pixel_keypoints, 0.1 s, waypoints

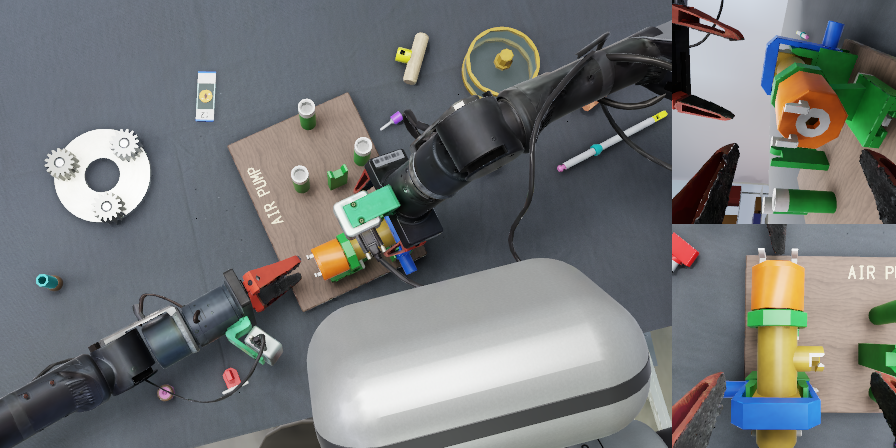R 53 -7 902, -39 33 86, -43 -89 15, 74. L -58 59 949, 86 -46 21, -2 38 93, 63. Camera 1037, 0 -17 -98

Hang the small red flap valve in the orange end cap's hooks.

R590438501560548500525440501 L352655485433620507429553525
